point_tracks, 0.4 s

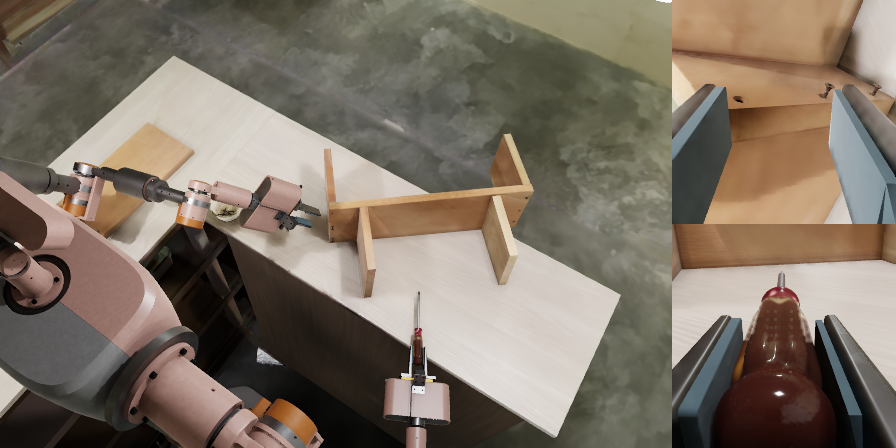R 195 306 1343, 10 -83 55, 100 9 -5, 22. L -61 -16 1365, 78 22 59, -56 67 49, 32. Camera 1362, 0 -49 -87
0: (416.8, 403.1, 1.278)
1: (408.9, 351.6, 1.344)
2: (426.7, 353.4, 1.342)
10: (268.7, 205.6, 1.295)
11: (304.9, 224.6, 1.378)
12: (316.6, 210.0, 1.353)

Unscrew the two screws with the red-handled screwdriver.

0: (424.6, 393.1, 1.310)
1: (424.2, 343.8, 1.376)
2: (432.4, 345.1, 1.374)
10: (269.8, 215.1, 1.319)
11: (305.9, 231.0, 1.403)
12: (317.7, 221.8, 1.370)
